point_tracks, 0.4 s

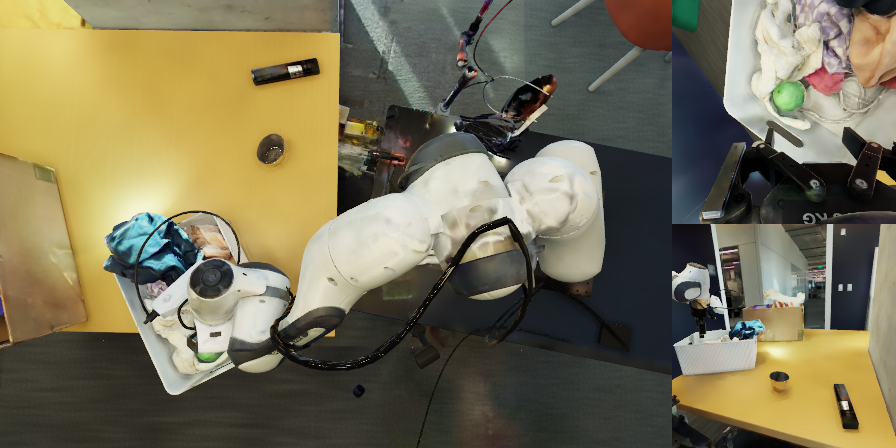R -281 249 911, -24 47 85, 57 -64 51, 88. Camera 1122, 0 -7 -100
0: (216.5, 315.3, 0.809)
1: (200.8, 346.9, 0.883)
2: (233.9, 311.7, 0.938)

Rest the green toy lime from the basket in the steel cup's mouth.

0: (209.8, 323.0, 0.851)
1: (194.8, 352.2, 0.926)
2: (226.1, 317.4, 0.982)
